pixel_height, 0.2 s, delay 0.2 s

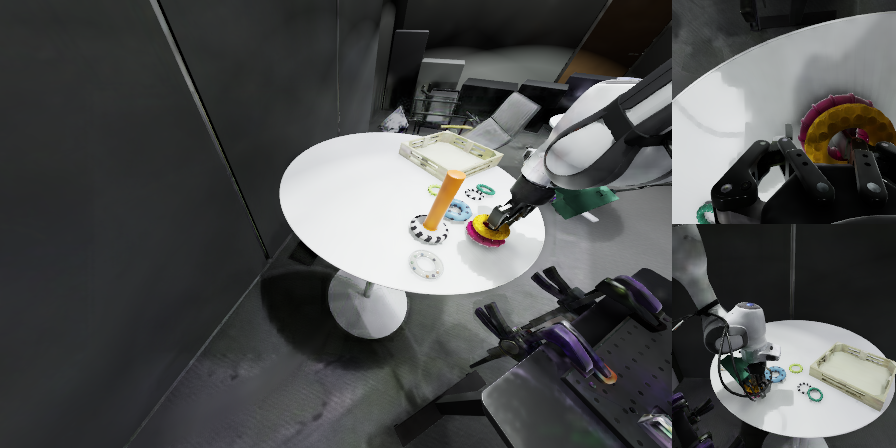R 460 412 379, 0 100 1, -94 0 -34, 51. Camera 437, 1 72 69, 100 -1 0

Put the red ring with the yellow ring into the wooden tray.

R495229017500500500456
